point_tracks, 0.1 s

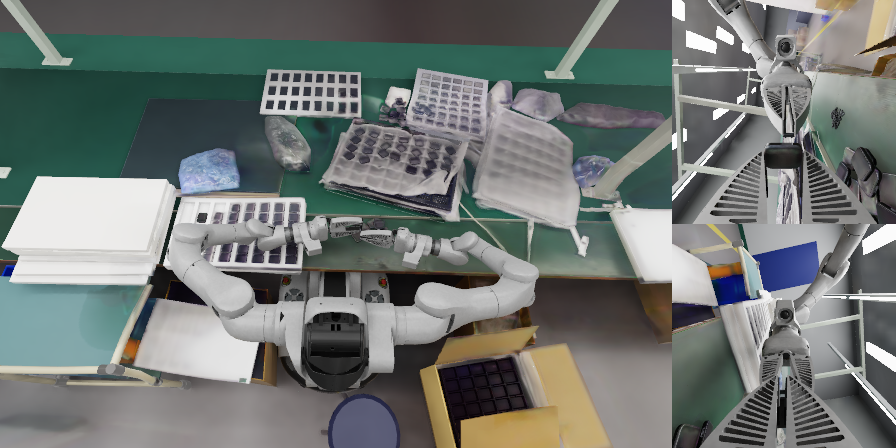R 102 42 1291, -98 -17 12, 1 -63 -78, 7. L 80 4 1313, 98 -14 11, -1 62 79, 42. Camera 1311, 1 -47 -88
0: (397.1, 241.2, 1.276)
1: (363.9, 237.6, 1.302)
2: (364.4, 233.2, 1.281)
10: (325.5, 229.5, 1.299)
11: (357.1, 230.1, 1.337)
12: (358.0, 219.8, 1.289)

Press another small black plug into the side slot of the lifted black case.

0: (396.8, 240.6, 1.275)
1: (363.6, 236.6, 1.299)
2: (364.1, 232.9, 1.281)
10: (325.5, 229.5, 1.300)
11: (357.2, 229.8, 1.336)
12: (358.0, 220.1, 1.290)
